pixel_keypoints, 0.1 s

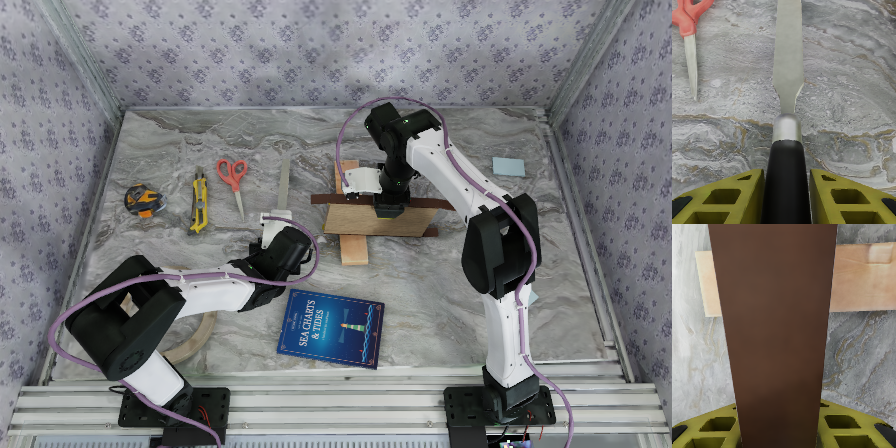R 98 -37 992, -13 48 87, -3 -87 48, 22. L -123 40 1023, -3 -36 93, 100 4 5, 21. Camera 971, 0 -49 -87

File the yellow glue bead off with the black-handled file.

R560424504548481508546469498 L439548493451512493442512495
